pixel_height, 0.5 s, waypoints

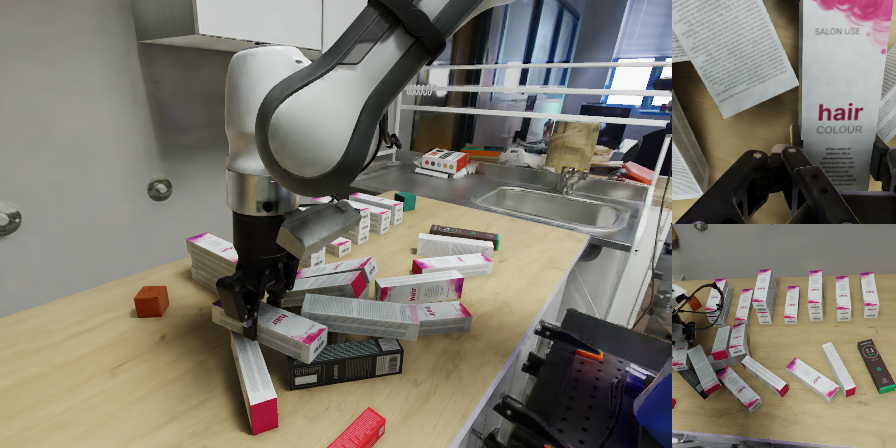R -97 308 419, -6 100 -3, -49 -5 -87, 46. Camera 365, 1 35 94, 100 -2 0

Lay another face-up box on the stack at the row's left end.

R258321058500498500460
